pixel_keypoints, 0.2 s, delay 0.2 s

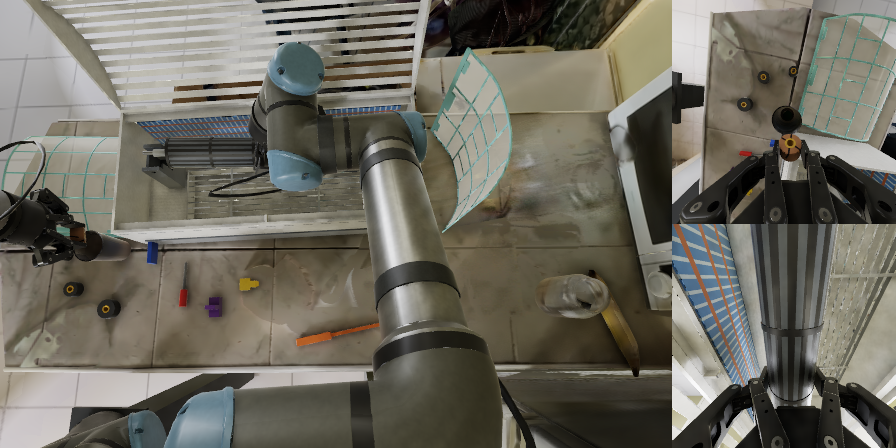R -164 -151 795, -35 22 91, 4 98 -22, 64. L -493 22 714, 6 21 98, -22 -95 22, 34. Camera 852, -5 -21 -98

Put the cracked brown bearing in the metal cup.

R434356500424380495423409506 L189503513243515506243530516
